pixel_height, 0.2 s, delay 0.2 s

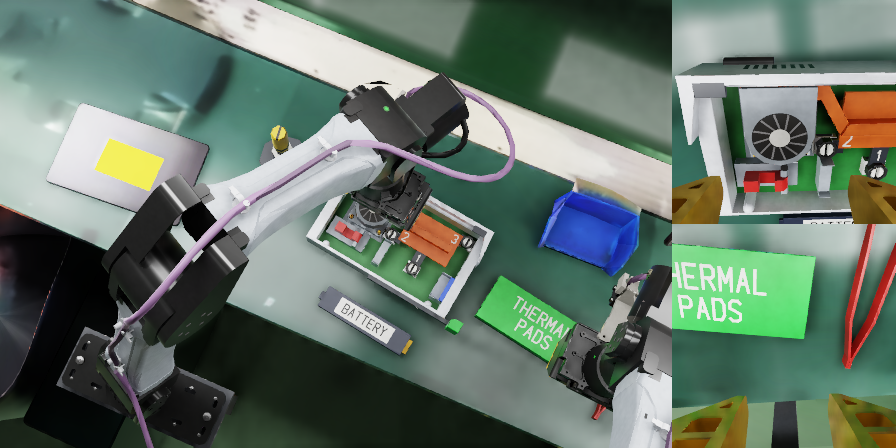R 290 969 56, -1 100 3, 89 2 -46, 36. L 53 981 273, 4 100 0, 85 -3 -52, 60. Camera 1064, 0 97 24, 100 0 0

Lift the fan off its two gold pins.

R594379103497506499499 L377200068499499505501
